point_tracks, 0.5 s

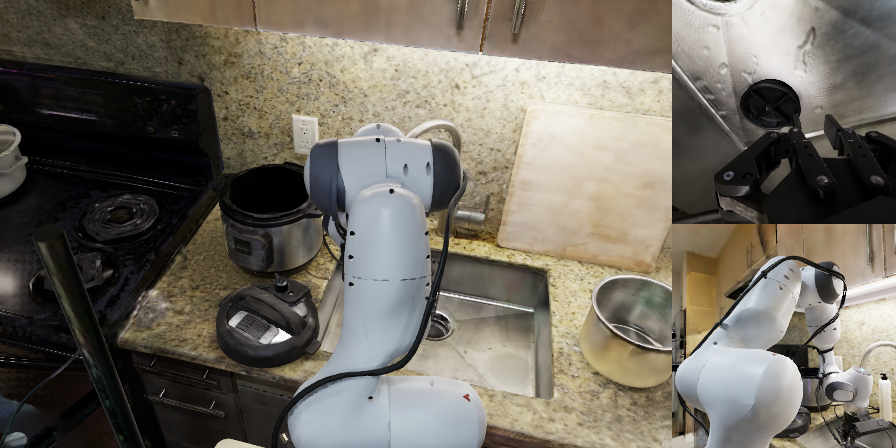R 76 193 1403, -23 62 75, -60 52 -61, 28. Camera 1098, 0 -78 -62
0: (379.7, 274.7, 1.313)
1: (371.4, 295.0, 1.418)
2: (360.6, 306.7, 1.388)

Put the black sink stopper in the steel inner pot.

0: (377.1, 276.5, 1.321)
1: (369.4, 296.1, 1.427)
2: (358.6, 307.9, 1.398)
